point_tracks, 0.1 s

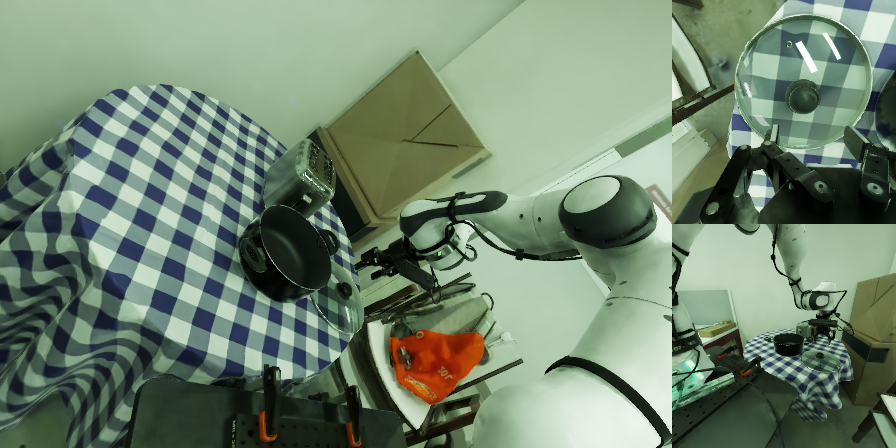R 81 144 1076, -73 49 48, -67 -40 -63, 77. Camera 621, 73 -52 -45
0: (396.8, 254.8, 1.019)
1: (373.7, 278.1, 1.106)
2: (353.1, 267.8, 1.046)

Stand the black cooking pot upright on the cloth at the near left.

0: (402.9, 243.5, 0.958)
1: (376.6, 270.1, 1.036)
2: (358.1, 259.3, 0.987)
